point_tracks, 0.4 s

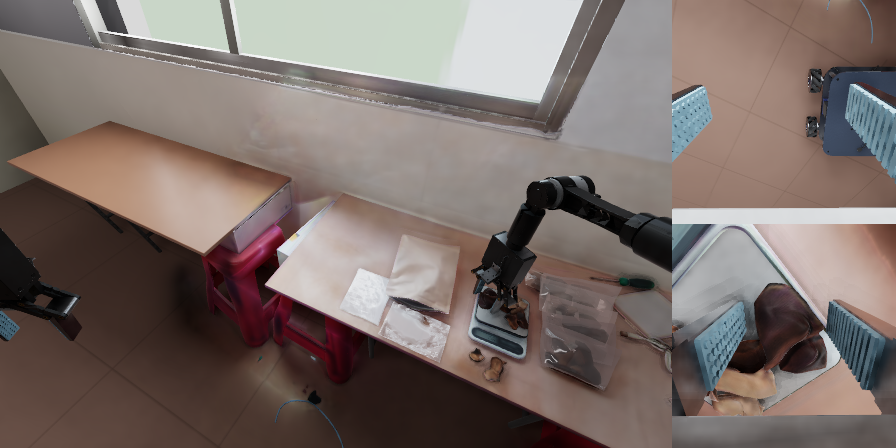R 404 202 861, 0 75 66, -39 -61 69, 56. L -444 168 487, -1 77 64, 100 0 2, 84. Base. Camera 764, 0 -75 -66
0: (501.5, 269.9, 0.782)
1: (496.7, 310.4, 0.834)
2: (476.3, 288.6, 0.887)
10: (-8.7, 283.4, 0.410)
11: (79.4, 334.3, 0.488)
12: (9.6, 334.6, 0.486)
base: (0.000, 0.000, 0.000)

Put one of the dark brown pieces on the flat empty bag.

0: (500.9, 270.7, 0.782)
1: (494.7, 309.5, 0.839)
2: (477.1, 290.7, 0.884)
10: (-8.9, 283.5, 0.410)
11: (79.3, 334.4, 0.488)
12: (9.5, 334.7, 0.486)
